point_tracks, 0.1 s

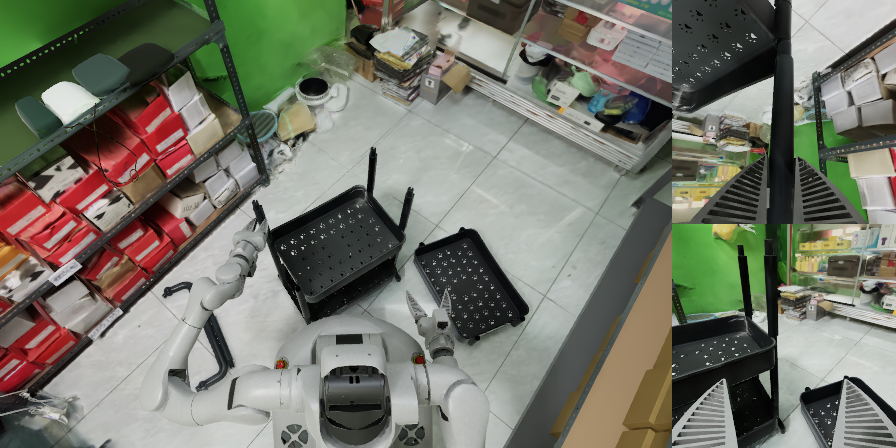R 306 235 1319, 0 -59 80, 100 -2 -1, 119. L -267 -8 1377, 9 -51 86, -100 -6 7, 25. Camera 1786, -3 -52 -85
0: (433.7, 321.5, 1.223)
1: (405.8, 293.7, 1.320)
2: (446.9, 292.9, 1.319)
10: (251.1, 240.4, 1.274)
11: (254.1, 221.5, 1.378)
12: (266.8, 222.2, 1.375)

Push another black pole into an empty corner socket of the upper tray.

0: (433.7, 321.5, 1.223)
1: (405.7, 293.7, 1.320)
2: (447.0, 292.9, 1.319)
10: (252.2, 240.1, 1.275)
11: (258.6, 221.1, 1.378)
12: (264.2, 221.4, 1.376)
